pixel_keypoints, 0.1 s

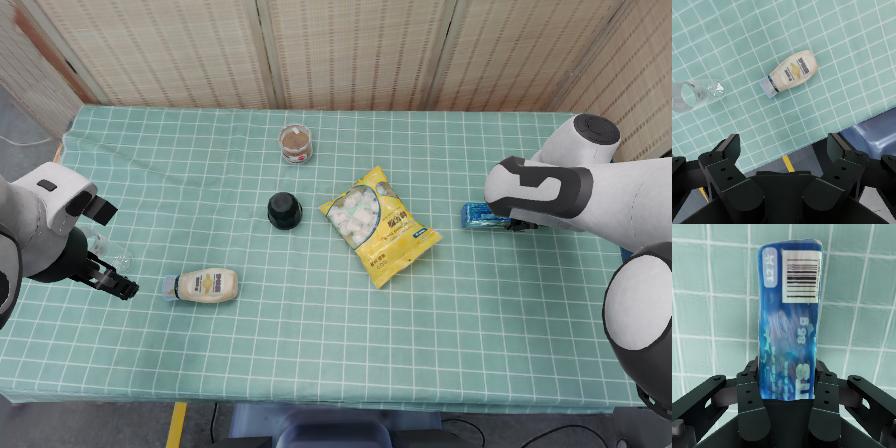R 397 -22 898, 0 38 93, 1 93 -38, 44. L -337 77 577, 1 38 92, 89 42 -19, 85. Camera 858, -1 -38 -92

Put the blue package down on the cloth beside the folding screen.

R695450503669469501673503503 L218539500302603499245554501
